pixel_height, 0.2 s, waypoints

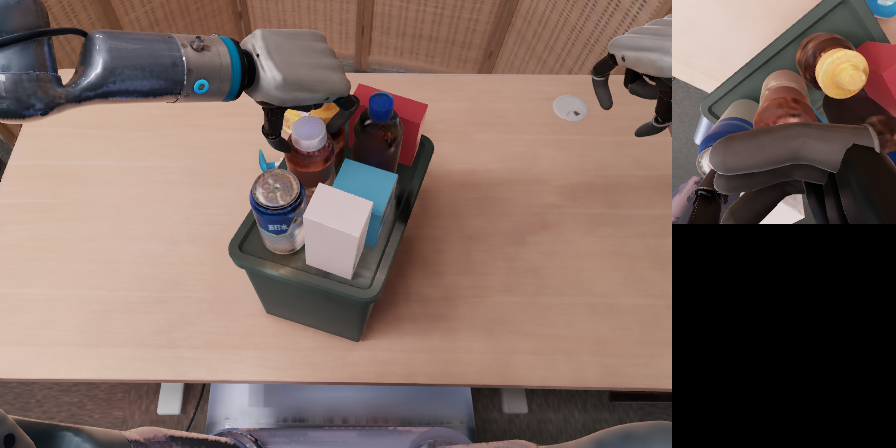R 333 450 392, -8 98 -19, -47 13 87, 41, tips -28 92 115, -46 129 133, -46 75 91, -54 66 71, -70 67 55. L -32 467 378, 6 99 -11, 88 0 48, 49, tips -4 88 124, 12 132 140, 18 75 88, 38 80 89, 57 85 83. Camera 860, 0 87 48, 100 0 0

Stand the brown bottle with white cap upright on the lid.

R625116410500500500503t500500500i500500500 L308125410500500500509t500501499i500499500r500500500l500500500
